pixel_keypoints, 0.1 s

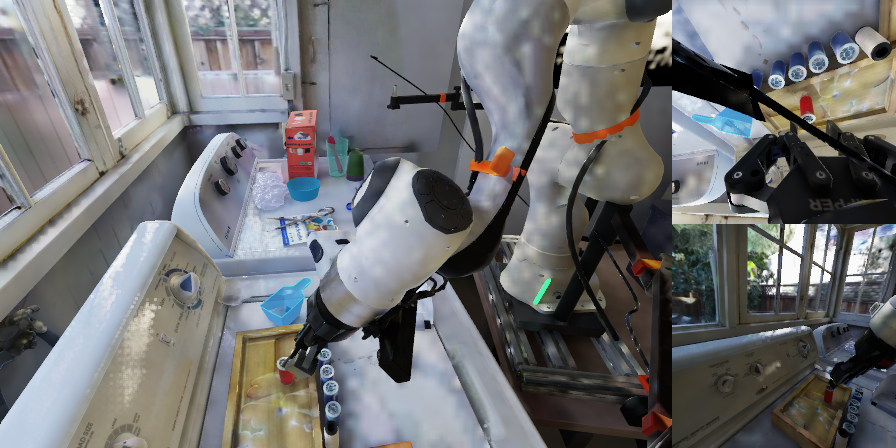R -60 197 510, -46 65 61, -28 55 -79, 43. Camera 558, 0 -84 -54

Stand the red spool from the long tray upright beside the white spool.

R497631506469666501455718499
